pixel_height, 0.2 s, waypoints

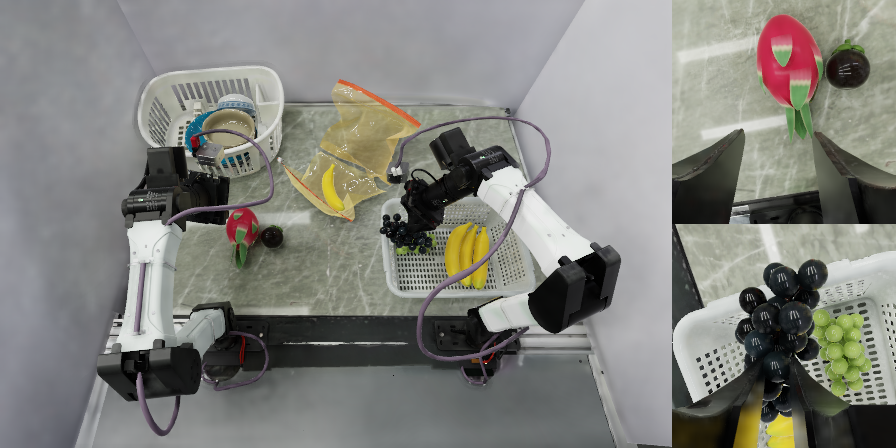R 175 740 386, -61 80 -2, 28 24 93, 17. L -266 706 406, 11 80 60, 98 0 -17, 50. Camera 923, 1 88 47, 100 -1 0

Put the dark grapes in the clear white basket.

R424244170494487500483 L230205212500495501501
